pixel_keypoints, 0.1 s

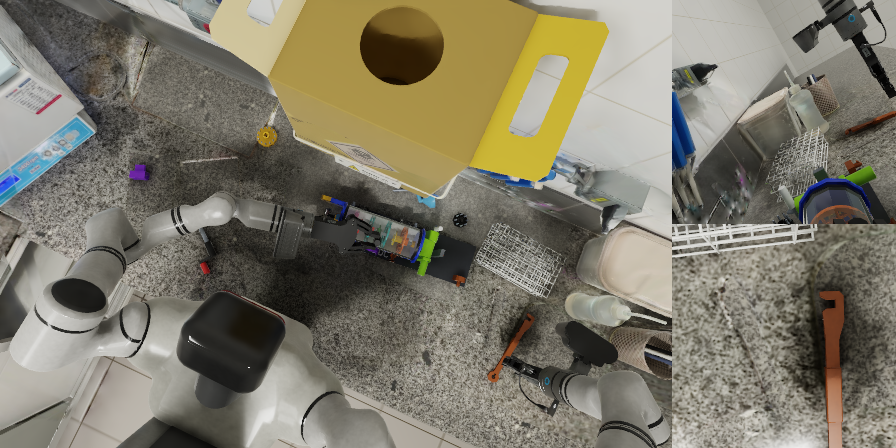R 397 320 841, -5 18 98, 82 56 -6, 28. L 79 35 827, 96 22 19, -28 87 40, 22. Camera 933, 0 -11 -99

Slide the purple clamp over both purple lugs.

R709732500667703500687724500 L468500489518532494525503491
